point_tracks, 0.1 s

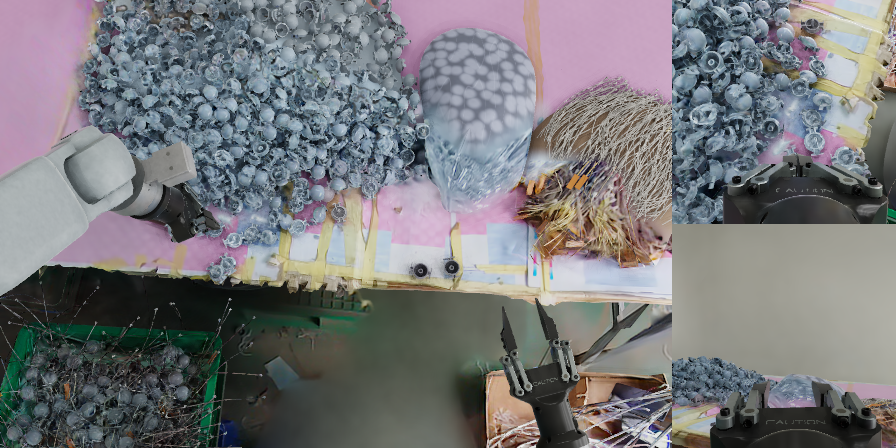R 254 118 1096, -25 -95 18, 97 -25 5, 47. L -182 4 1207, 36 23 90, 28 90 -34, 3. Camera 1156, 0 -36 -93
0: (548.1, 396.7, 1.074)
1: (498.2, 316.3, 1.095)
2: (544.9, 303.8, 1.098)
10: (172.2, 206.6, 1.099)
11: (217.4, 233.3, 1.204)
12: (213.9, 219.8, 1.211)

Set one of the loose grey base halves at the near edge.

0: (548.1, 396.7, 1.074)
1: (497.8, 316.3, 1.095)
2: (545.5, 303.7, 1.098)
10: (169.5, 206.4, 1.085)
11: (215.0, 231.0, 1.191)
12: (211.2, 219.2, 1.197)
